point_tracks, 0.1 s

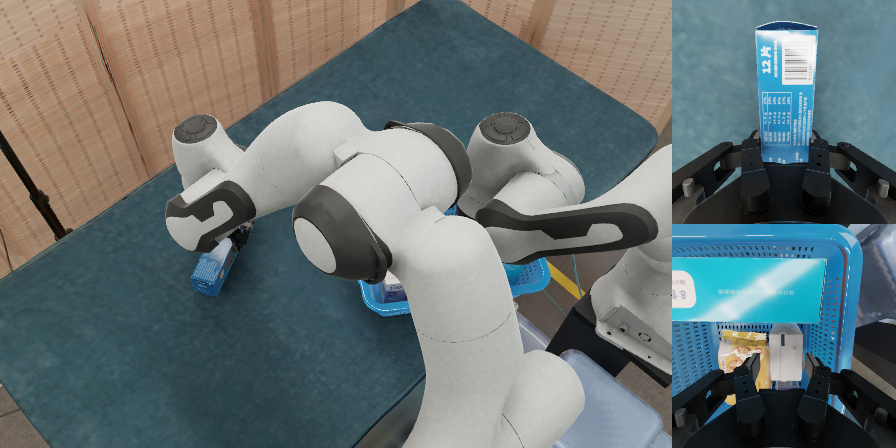R 237 45 1226, 0 55 83, 15 82 -55, 52. L -218 33 1320, 0 56 83, 95 25 -17, 42. Camera 1174, 0 -56 -83
0: (478.7, 211.4, 1.126)
1: (461.8, 232.4, 1.245)
2: (472.0, 266.0, 1.206)
10: (215.3, 205.6, 1.221)
11: (239.2, 245.2, 1.315)
12: (209.7, 237.1, 1.326)

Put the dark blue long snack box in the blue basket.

0: (492.9, 179.3, 1.106)
1: (474.7, 204.1, 1.226)
2: (485.5, 237.3, 1.186)
10: (237.6, 191.5, 1.182)
11: (259.9, 234.6, 1.275)
12: (230.7, 223.8, 1.288)
